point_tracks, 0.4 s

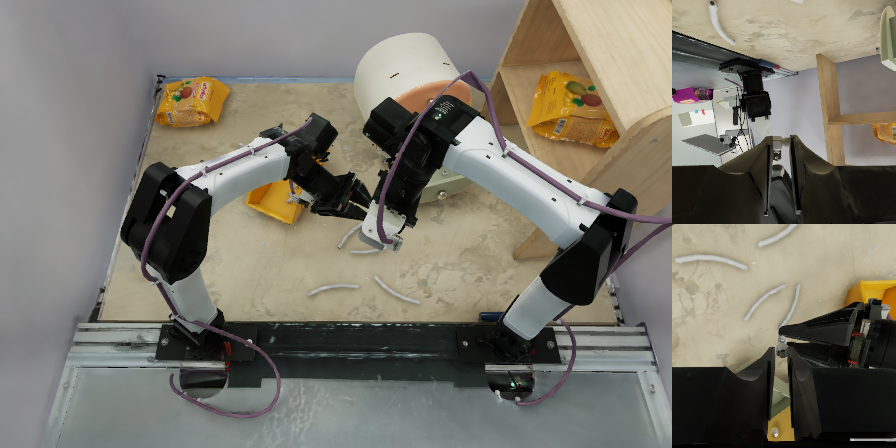R 83 -18 760, -33 61 72, -89 -46 -2, 12. L 69 -18 817, 70 52 49, 43 -85 30, 18. Camera 879, -1 -46 -89
0: (411.4, 168.2, 0.673)
1: (389.0, 218.0, 0.760)
2: (373.6, 210.1, 0.759)
10: (327.8, 180.3, 0.758)
11: (374.6, 206.9, 0.822)
12: (366.8, 223.3, 0.811)

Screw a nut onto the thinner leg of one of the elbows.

0: (409.6, 169.3, 0.682)
1: (384.8, 217.0, 0.769)
2: (375.3, 212.1, 0.769)
10: (327.7, 180.3, 0.758)
11: (372.8, 210.8, 0.819)
12: (368.7, 219.4, 0.813)
